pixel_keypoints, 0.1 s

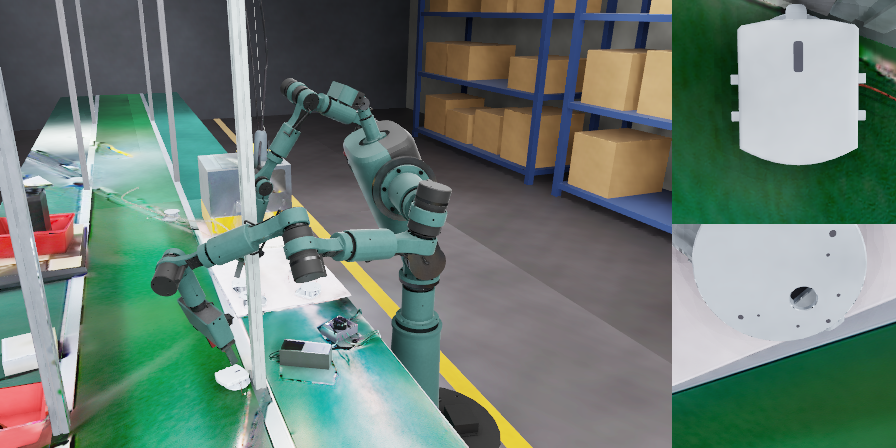R -299 138 1873, -30 89 35, -9 34 -94, 86. L -269 300 1401, 27 80 53, 63 27 -73, 86. Base. Head 6 63. Camera 860, 0 -94 -34

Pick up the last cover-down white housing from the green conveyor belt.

R416515500410554502402576498 L368636500400706498377675502 B500500500 E500500
